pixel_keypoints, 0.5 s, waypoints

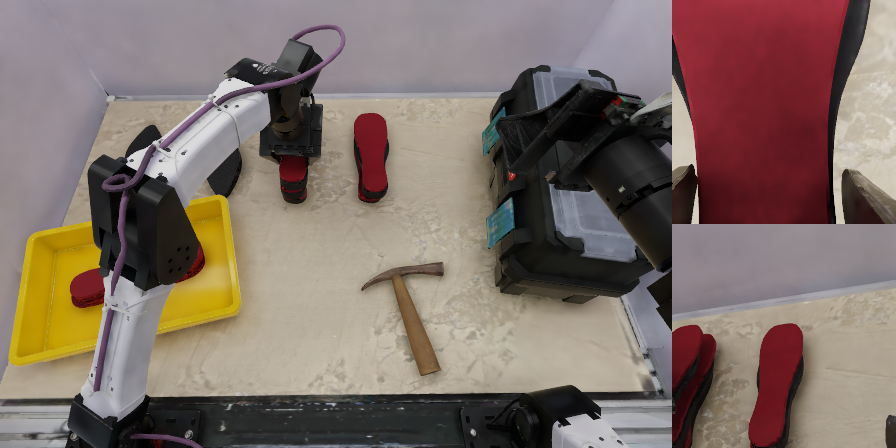R 233 -110 424, -17 -79 58, 95 3 32, 90. L -84 -134 751, 0 5 100, 100 3 0, 59. Camera 694, 0 -49 -87

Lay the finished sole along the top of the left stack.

R766478499 L449365517467389514448388515
